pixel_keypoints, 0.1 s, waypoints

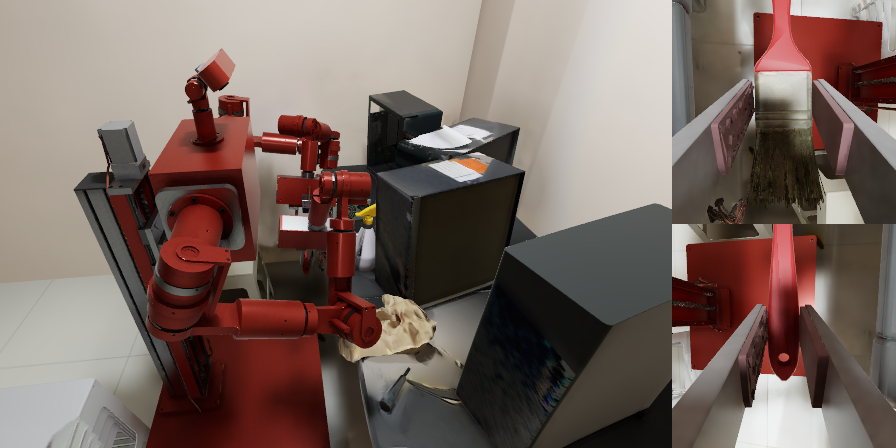R -78 99 961, -19 59 78, 98 5 20, 18. L -93 35 1044, -9 96 25, -98 -4 -20, 34. Camera 776, 0 -83 -56

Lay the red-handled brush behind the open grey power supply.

R477518500460556498481557502 L471457500464518503471519497
